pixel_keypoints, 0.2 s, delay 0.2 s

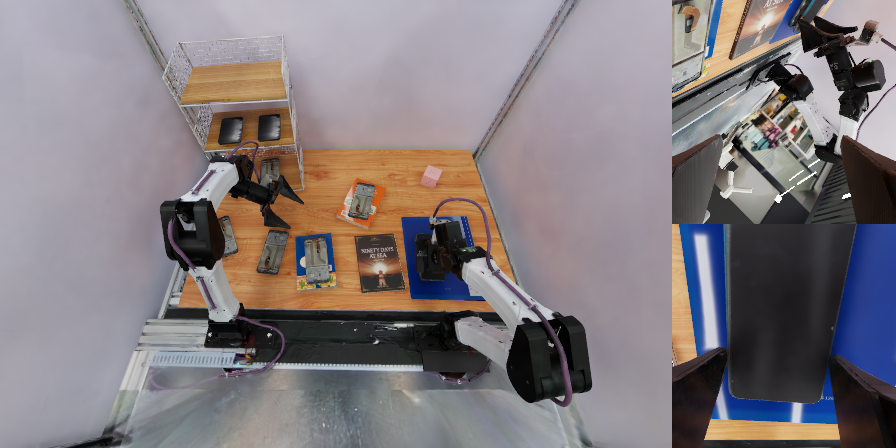R 315 136 865, 5 7 100, 100 -2 -5, 76. L -131 -33 807, 84 34 42, 50 -78 -37, 84. Camera 864, -1 -51 -86

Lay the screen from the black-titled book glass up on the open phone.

R608570511582564509607562511 L419461500466461498449506502
